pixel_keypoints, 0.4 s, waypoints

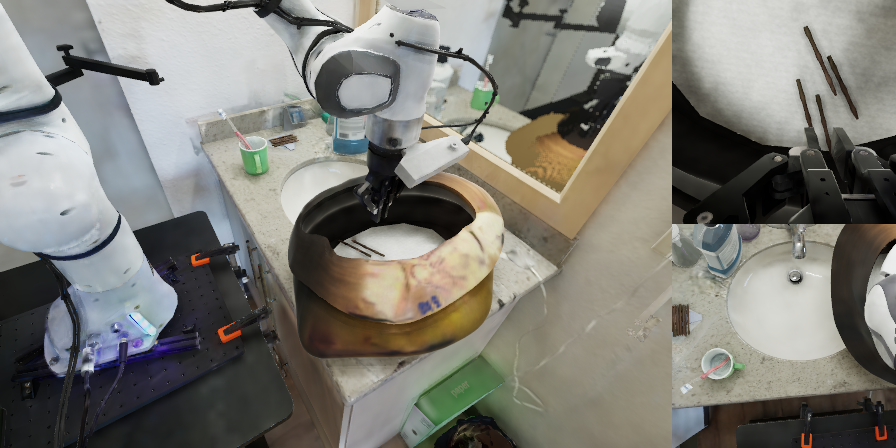R 85 -22 659, -3 72 69, -77 43 -48, 16. Camera 565, 3 -72 -69

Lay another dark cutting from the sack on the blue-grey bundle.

R554479612551532603542549593
